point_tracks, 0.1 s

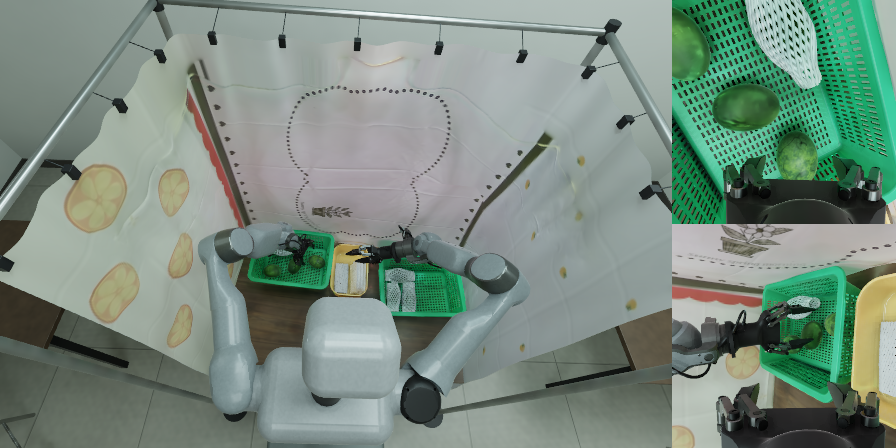R 63 131 1338, -86 18 47, 50 42 76, 79. L -119 143 1523, 26 35 90, 46 -86 21, 77. Camera 1468, 2 -52 -85
0: (380.6, 253.5, 1.282)
1: (346.1, 253.1, 1.301)
2: (357.8, 261.9, 1.376)
10: (299.7, 248.3, 1.415)
11: (314.4, 246.5, 1.533)
12: (304.0, 265.9, 1.513)

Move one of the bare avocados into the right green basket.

0: (380.6, 253.5, 1.282)
1: (346.1, 253.2, 1.301)
2: (357.9, 262.0, 1.376)
10: (303.7, 253.1, 1.443)
11: (317.4, 250.5, 1.562)
12: (307.9, 270.2, 1.541)
